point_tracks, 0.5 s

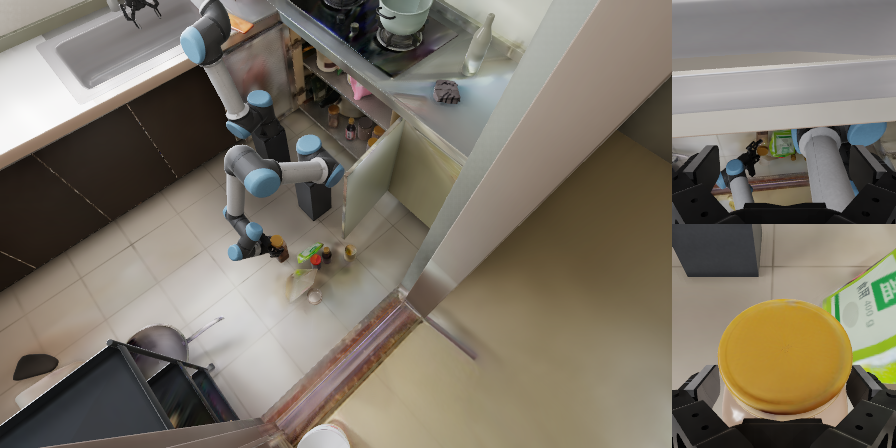R -306 103 1885, 53 -10 84, 66 67 -34, 85. L -783 -849 1532, 34 67 66, 77 -60 22, 85. Camera 1486, 0 -45 -89
0: (260.7, 247.4, 1.783)
1: (270.8, 237.0, 1.902)
2: (283.1, 250.8, 1.867)
10: (129.8, -8.7, 1.453)
11: (160.9, 16.6, 1.544)
12: (138.9, 28.4, 1.521)

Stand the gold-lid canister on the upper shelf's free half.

0: (259.9, 250.5, 1.802)
1: (271.7, 236.7, 1.909)
2: (284.1, 250.6, 1.874)
10: (129.8, -8.8, 1.453)
11: (160.9, 16.5, 1.543)
12: (138.9, 28.4, 1.520)
